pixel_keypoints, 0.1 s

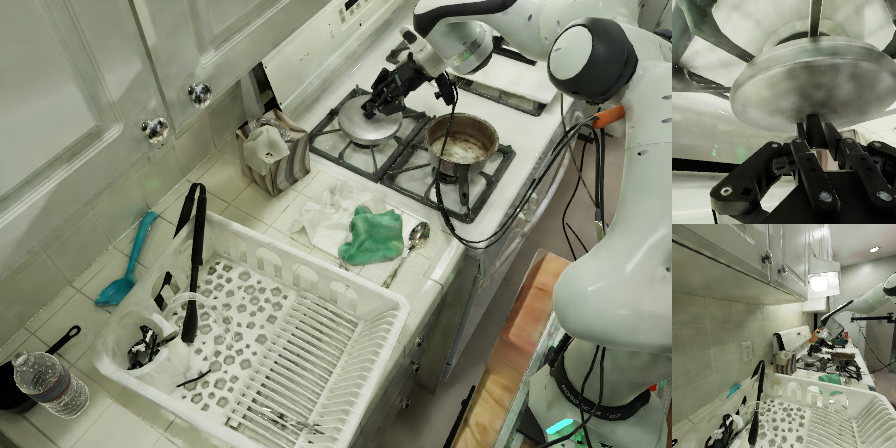R 78 -271 1273, -70 53 48, 19 79 -58, 22. Camera 929, 0 -59 -81

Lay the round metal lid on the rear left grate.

R570281501528318505534343495
